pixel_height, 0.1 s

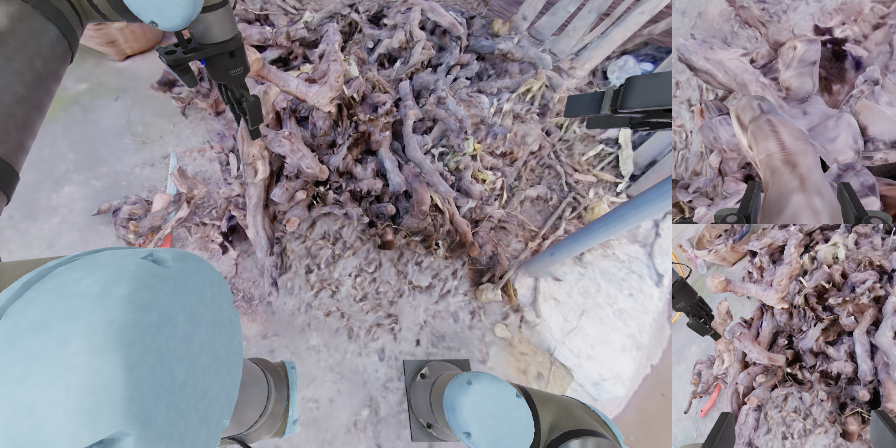R 281 222 256, -59 61 53, 81 49 33, 88. L -182 429 444, 4 99 -15, -65 14 74, 53. Camera 803, 1 89 45, 100 -1 0

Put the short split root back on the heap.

R576115580500500500500 L249131369500500500461
